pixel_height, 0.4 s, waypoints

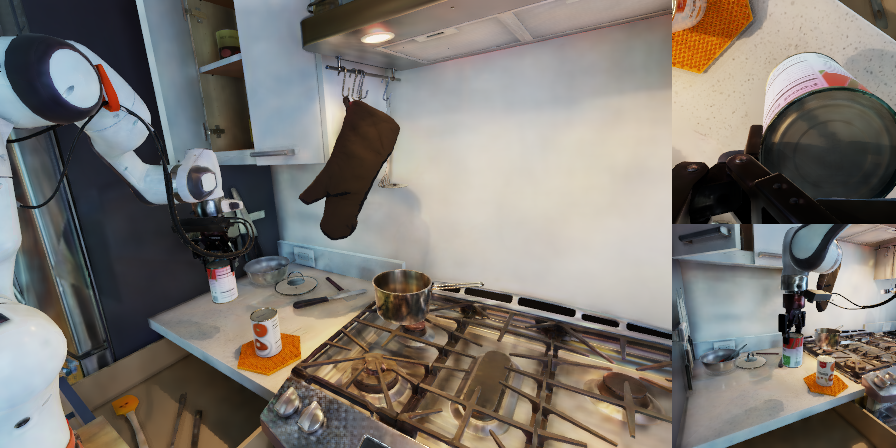R -367 343 900, 0 100 2, -99 -1 12, 75. Camera 563, -2 25 97, 100 8 0

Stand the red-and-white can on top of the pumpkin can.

R250272237498517500460
